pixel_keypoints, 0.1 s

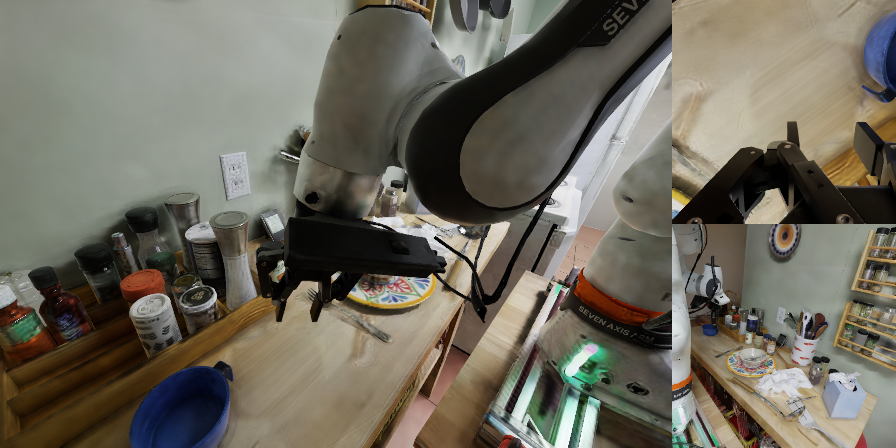R -53 121 368, -28 86 41, -93 -13 -35, 46. Camera 408, 4 -89 -46

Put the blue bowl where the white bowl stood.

R456540436462656434415655446
